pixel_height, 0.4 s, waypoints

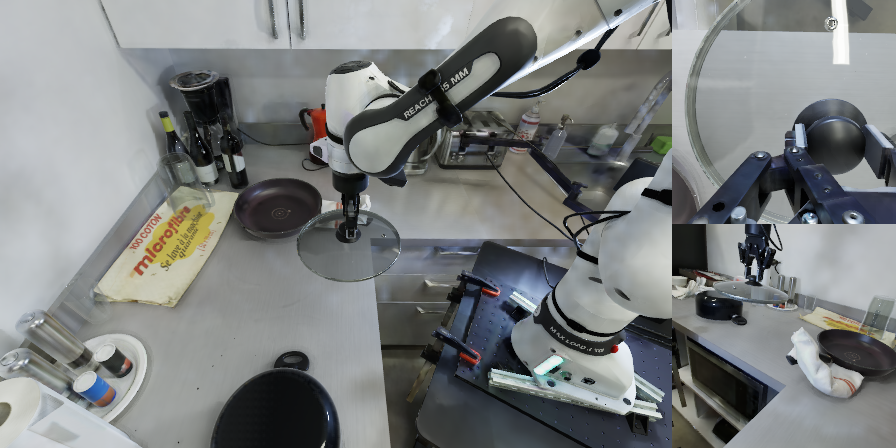R 32 496 527, 3 100 -4, 0 -4 -100, 46. Camera 760, 0 68 73, 100 0 0

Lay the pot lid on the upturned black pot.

R321289272504491503460
